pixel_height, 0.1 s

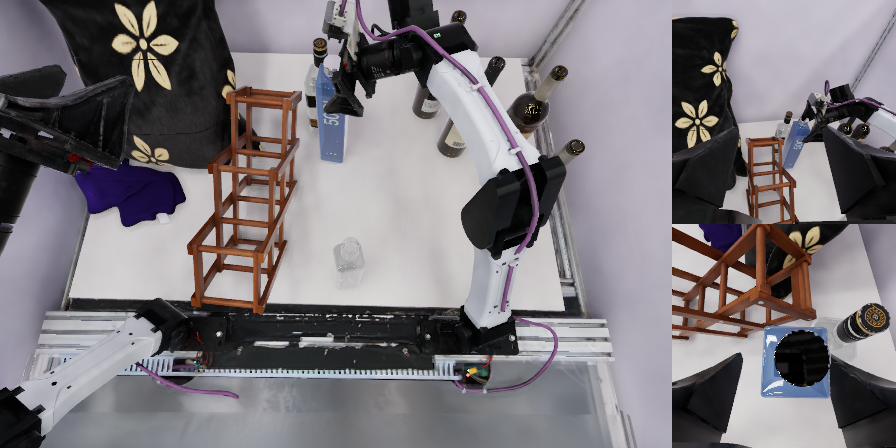R -5 573 474, -87 47 15, 15 -3 99, 84. L -239 283 243, 30 -19 94, 92 -21 -34, 84. Camera 830, 0 94 33, 100 0 0

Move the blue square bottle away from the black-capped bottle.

R331094226496502497501 L081079547
